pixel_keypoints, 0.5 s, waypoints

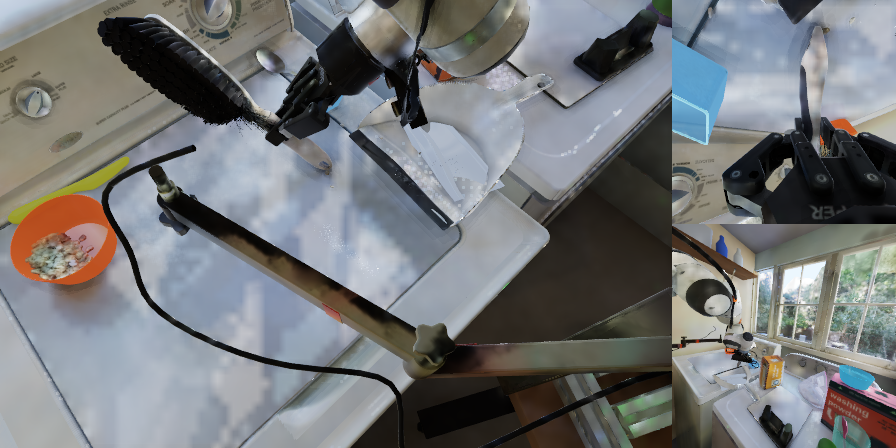R -80 -128 581, -71 49 51, 5 75 -66, 23. Camera 533, 0 -46 -89

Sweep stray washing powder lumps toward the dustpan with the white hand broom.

R506281481442362472442376499
